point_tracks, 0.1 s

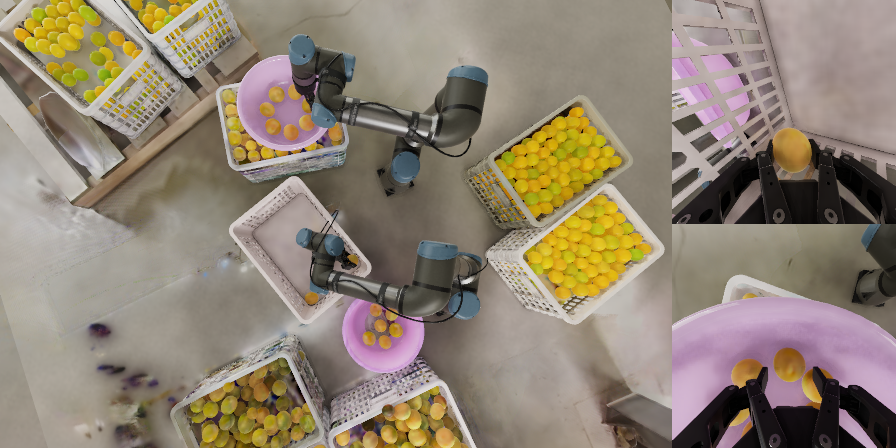R -105 -466 1162, 0 8 100, 53 85 -7, 70. L 72 168 1391, 62 39 68, -31 -68 67, 53. Camera 1473, 1 -8 -100
0: (305.3, 84.3, 1.043)
1: (302.2, 91.5, 1.165)
2: (314.6, 110.9, 1.159)
10: (335.3, 252.6, 1.309)
11: (349.1, 255.0, 1.415)
12: (354.6, 267.3, 1.366)

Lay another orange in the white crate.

0: (305.7, 86.0, 1.055)
1: (302.5, 92.8, 1.178)
2: (314.8, 112.1, 1.172)
10: (336.4, 253.6, 1.323)
11: (351.5, 259.3, 1.415)
12: (354.0, 264.9, 1.393)
